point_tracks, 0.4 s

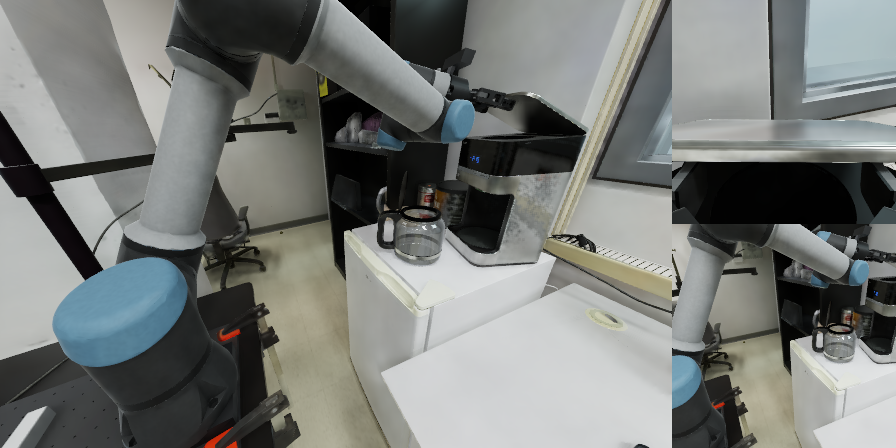R 413 -299 548, 98 19 11, 2 41 -91, 85. Camera 416, -7 -91 -42
0: (454.1, 95.4, 0.535)
1: (483.7, 108.9, 0.596)
2: (512.8, 105.4, 0.500)

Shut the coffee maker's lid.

0: (448.5, 100.3, 0.540)
1: (477.3, 115.9, 0.603)
2: (504.5, 114.0, 0.508)
